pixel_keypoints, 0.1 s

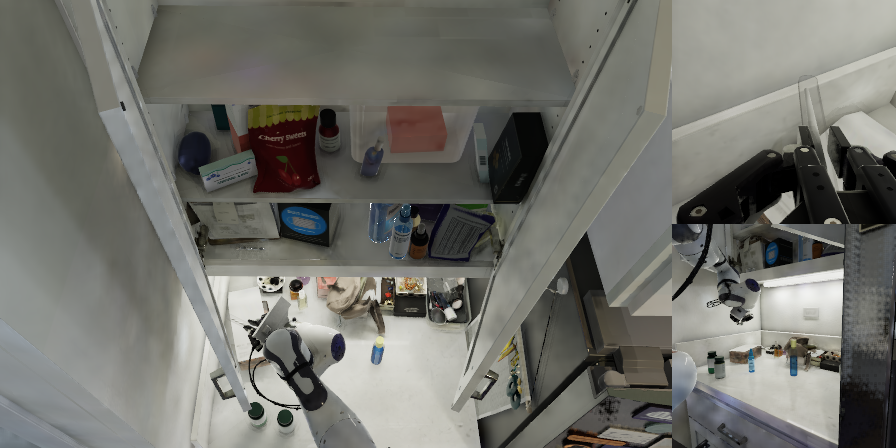R -254 301 1606, -76 -4 65, 48 -70 52, 18. Camera 1744, 1 -56 -83

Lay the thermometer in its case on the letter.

R439654557411646560415638553
